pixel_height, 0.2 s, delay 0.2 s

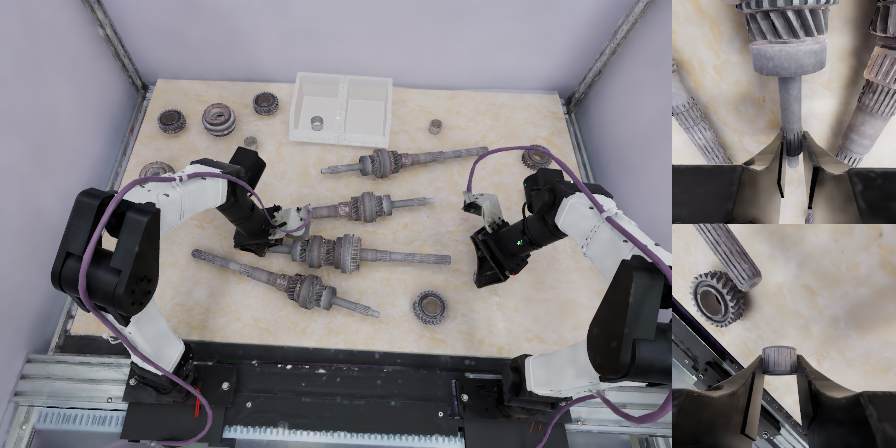R 293 771 286, -48 88 -1, 70 38 60, 31. L -152 814 365, 40 91 -12, -12 -8 -99, 17. Camera 840, 0 89 46, 100 0 0

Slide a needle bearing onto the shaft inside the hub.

R478266081531472531489 L265248027500500503483
